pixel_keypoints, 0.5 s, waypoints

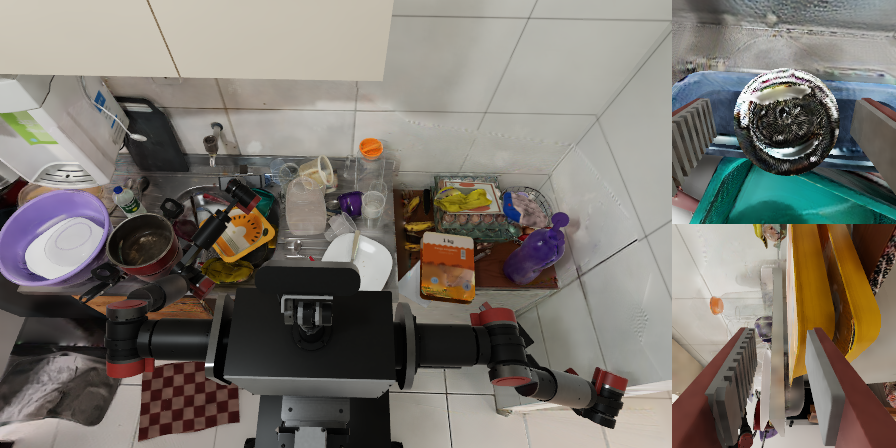R 485 273 1262, -50 -75 42, -1 49 87, 24. L -323 -165 1426, -6 -19 98, 100 -6 5, 67. Camera 1321, 1 -48 -88

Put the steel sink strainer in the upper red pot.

R673673500649623504647627497 L408437509424432508403434509
